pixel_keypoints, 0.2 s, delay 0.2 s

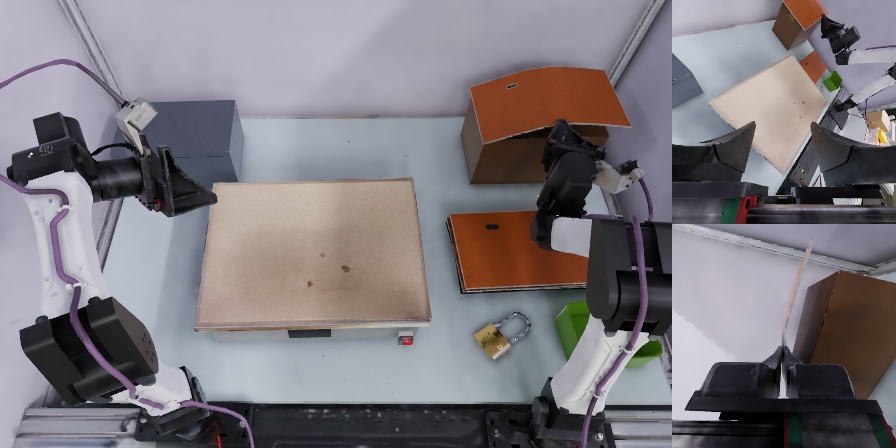R 443 -189 972, 48 -77 42, 19 56 81, 3. L -221 -57 795, 81 -22 55, 59 28 -76, 86. Camera 937, -2 -54 -84

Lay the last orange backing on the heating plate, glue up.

R713408471733329465733339460 L284468500376458500350436500
